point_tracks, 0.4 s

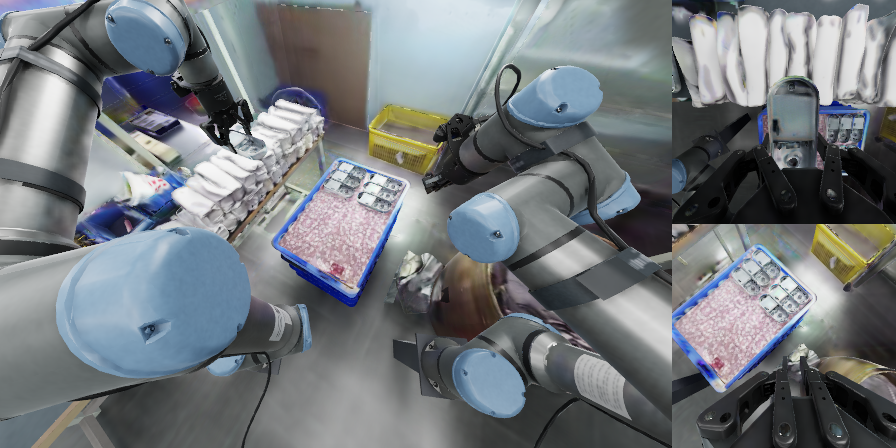R 274 -102 533, 0 17 99, 96 -28 5, 20. L -282 -241 565, 6 49 87, 50 -77 40, 67. Camera 761, -7 -49 -87
0: (460.4, 168.6, 0.415)
1: (426.3, 190.1, 0.532)
2: (439.3, 186.3, 0.534)
10: (217.9, 101.7, 0.461)
11: (251.9, 135.6, 0.582)
12: (231.7, 152.8, 0.548)

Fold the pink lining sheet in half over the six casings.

0: (378.4, 196.0, 0.532)
1: (365.3, 215.4, 0.641)
2: (374.5, 209.4, 0.649)
10: (217.8, 101.7, 0.461)
11: (250.5, 136.8, 0.580)
12: (233.3, 151.4, 0.550)
